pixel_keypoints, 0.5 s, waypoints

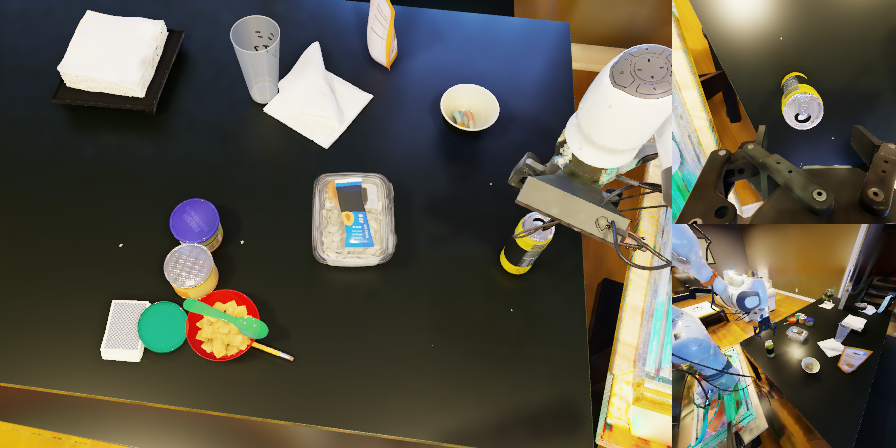R 331 -19 928, 3 41 91, -88 -43 22, 88. Camera 1011, 1 -46 -89

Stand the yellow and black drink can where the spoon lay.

R739424498745502499681459498
